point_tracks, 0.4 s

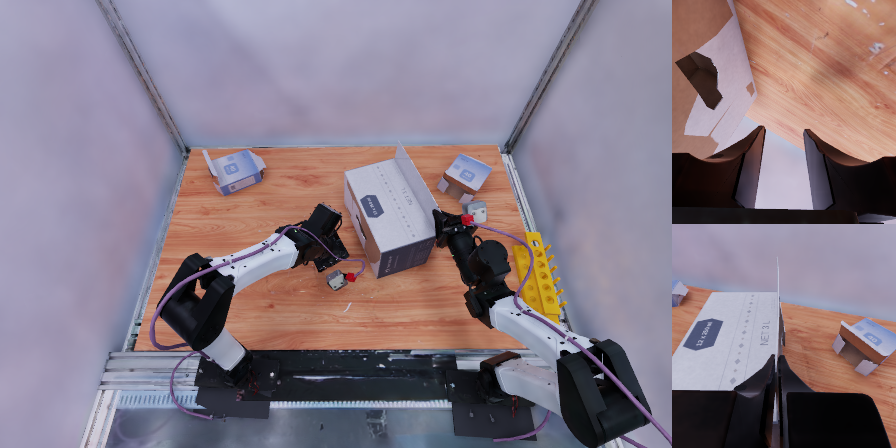R 247 -28 875, -29 -85 44, 96 -25 14, 2. L -23 36 995, 31 10 95, -83 51 22, 40. Camera 953, -2 -53 -85
0: (459.3, 256.3, 0.822)
1: (433.6, 213.4, 0.873)
2: (442.1, 211.1, 0.876)
10: (311.4, 234.2, 0.882)
11: (318.8, 242.6, 1.002)
12: (336.6, 231.7, 0.989)

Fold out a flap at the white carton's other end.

0: (459.3, 256.3, 0.822)
1: (434.0, 213.3, 0.874)
2: (441.6, 211.3, 0.876)
10: (322.2, 237.2, 0.914)
11: (339.5, 239.9, 1.028)
12: (354.1, 227.5, 1.000)
